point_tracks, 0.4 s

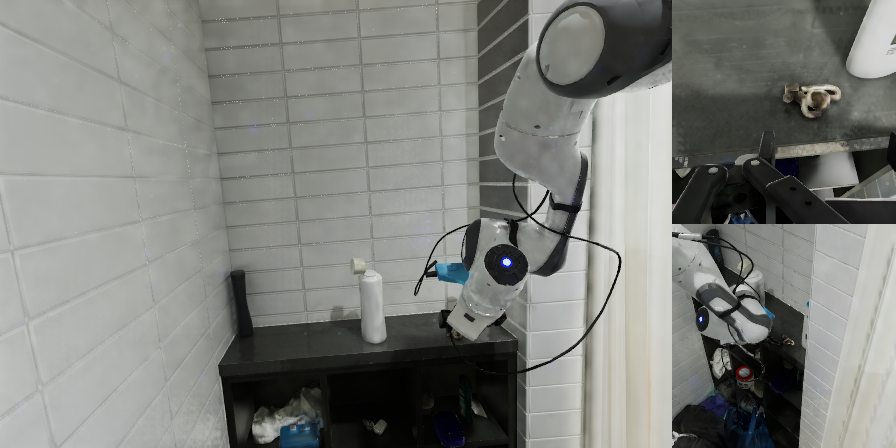R 326 262 821, 11 57 81, 99 -7 -9, 78. Camera 738, -7 -99 -13
0: (475.8, 310.7, 0.723)
1: (444.8, 328.1, 0.825)
2: (484.6, 326.7, 0.816)

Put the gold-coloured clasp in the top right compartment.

0: (469.9, 307.6, 0.755)
1: (440.7, 325.8, 0.855)
2: (478.8, 324.4, 0.847)
